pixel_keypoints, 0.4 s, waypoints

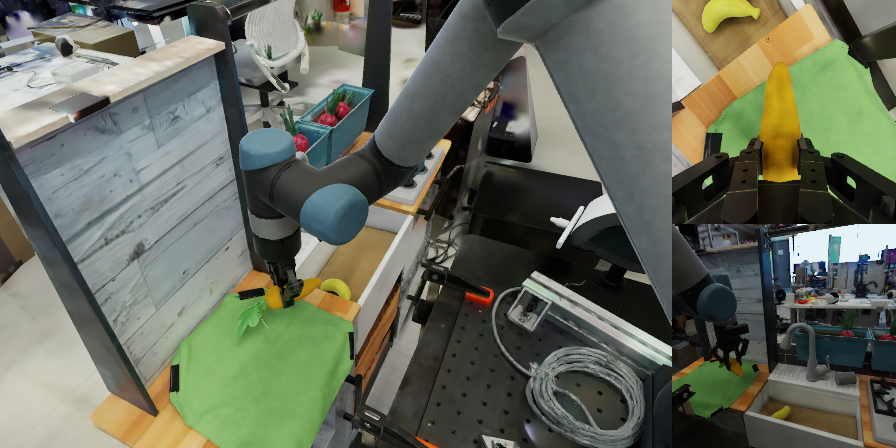R -92 120 771, 0 77 63, 48 55 -68, 25. Camera 663, 0 -77 -63

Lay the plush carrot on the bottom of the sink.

R501435676502501650505510674
